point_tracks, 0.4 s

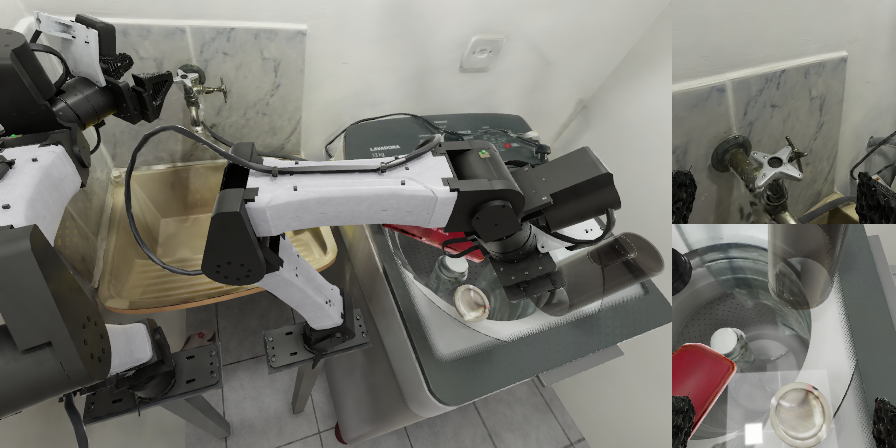R 281 52 472, 58 31 75, 19 85 -50, 90. L -308 -249 499, 38 -69 61, 91 41 -10, 79. Camera 820, 14 -62 -77
0: (506.0, 235.8, 0.381)
1: (502.6, 227.5, 0.499)
2: (537.2, 292.1, 0.444)
10: (80.4, 104.4, 0.425)
11: (171.9, 81.4, 0.493)
12: (120.6, 59.9, 0.504)

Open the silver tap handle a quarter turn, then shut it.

done
